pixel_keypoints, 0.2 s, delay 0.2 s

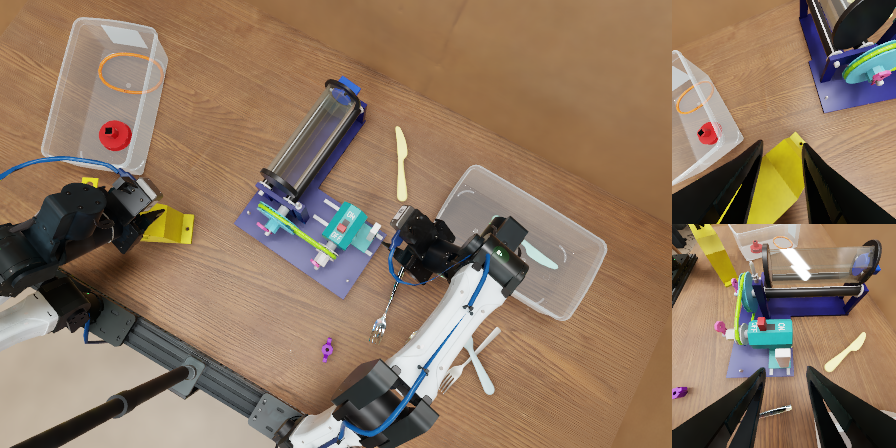R 106 21 802, -61 -31 72, 58 -81 14, 44. L -333 -34 796, 38 -36 85, 66 75 2, 39. Camera 959, 0 -16 -99

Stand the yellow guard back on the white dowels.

R611554500548540499569494500 L228484458296489477280439472
